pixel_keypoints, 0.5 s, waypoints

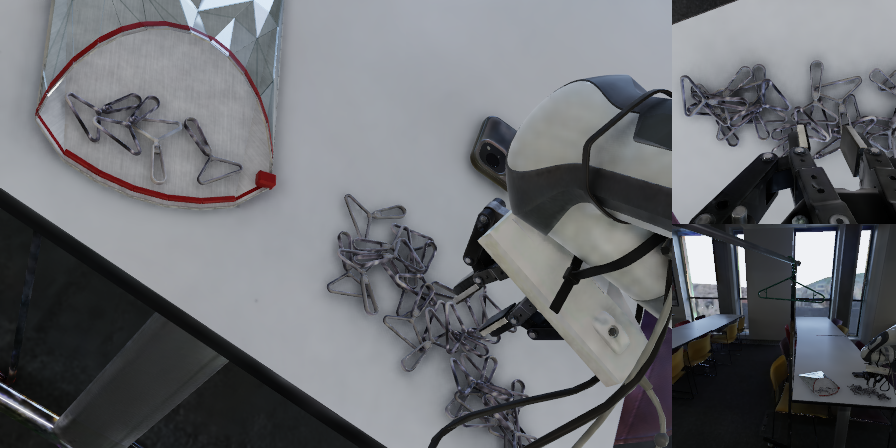R 122 71 852, -48 44 76, -66 -75 3, 31. Camera 696, 47 -44 -76

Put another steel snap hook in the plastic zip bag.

R684604491615717493578654492
